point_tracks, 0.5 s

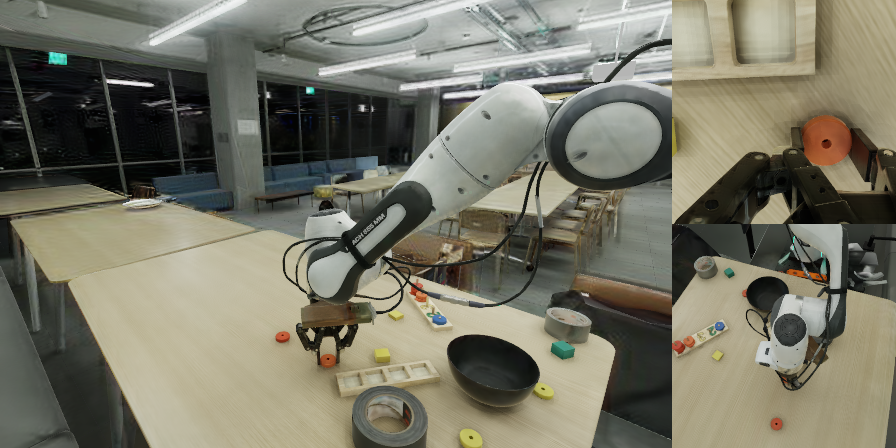R -18 307 747, 1 96 27, -99 5 -12, 36. Camera 508, -1 -96 -26
0: (327.0, 311.3, 0.714)
1: (340.0, 356.8, 0.750)
2: (315.7, 359.1, 0.744)

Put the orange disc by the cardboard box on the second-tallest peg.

0: (350.2, 265.8, 0.738)
1: (358.6, 312.4, 0.772)
2: (342.0, 313.7, 0.768)
